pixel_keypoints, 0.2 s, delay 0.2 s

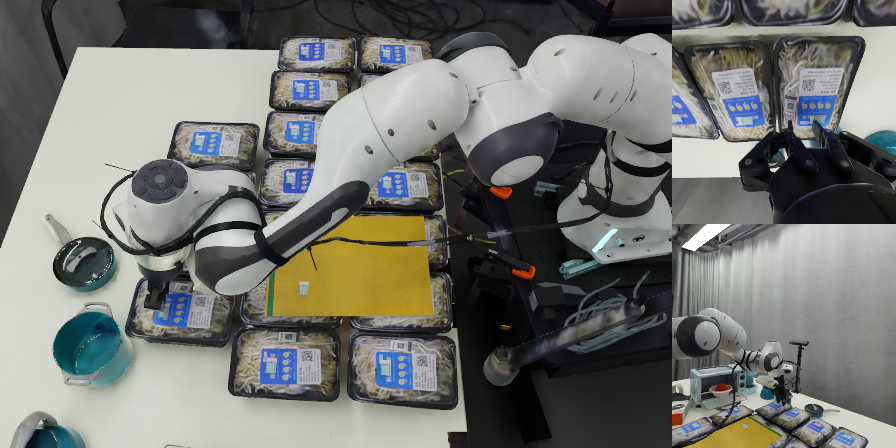R -306 120 1044, -23 51 83, -6 84 -54, 40. Camera 1036, 0 -55 -84

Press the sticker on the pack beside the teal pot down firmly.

R329540467334565472325616468
